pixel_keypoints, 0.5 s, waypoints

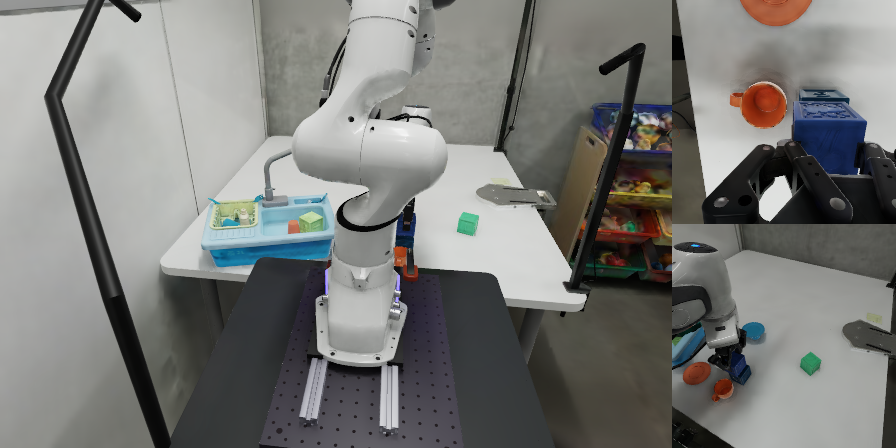R 208 -2 1247, -1 88 48, 13 -47 87, 45. Camera 725, 0 -87 -50

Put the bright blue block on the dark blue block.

R573444501570502517569497488
